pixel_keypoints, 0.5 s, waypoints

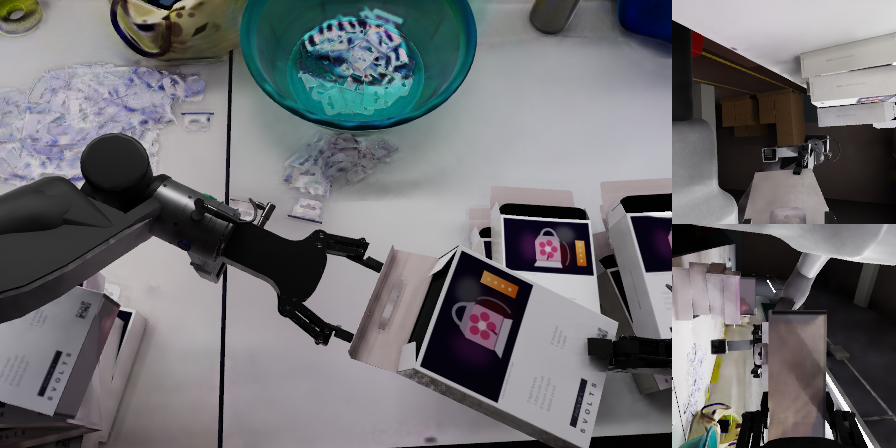R 229 116 543, -98 -14 -17, 21 -30 -93, 48. L 20 73 586, 90 43 6, 38 -86 33, 70. Camera 803, 1 -39 -92

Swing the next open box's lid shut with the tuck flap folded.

R857707499740691465756686538 L417524453550540457513674449
